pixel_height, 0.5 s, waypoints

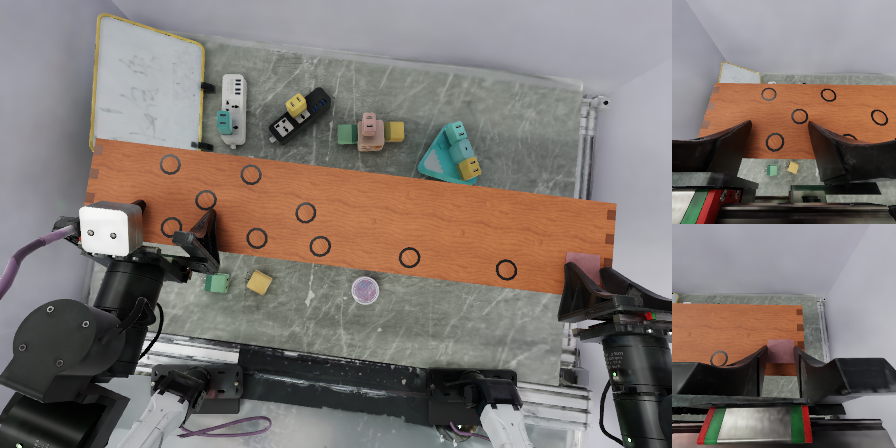R 331 464 -28, 9 37 93, 100 -1 -9, 44. L -207 466 49, 11 35 93, 99 0 -11, 91. Camera 853, 1 100 7, 100 -1 0

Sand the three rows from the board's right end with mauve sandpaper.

R586287375497502500485 L180220359490500504501
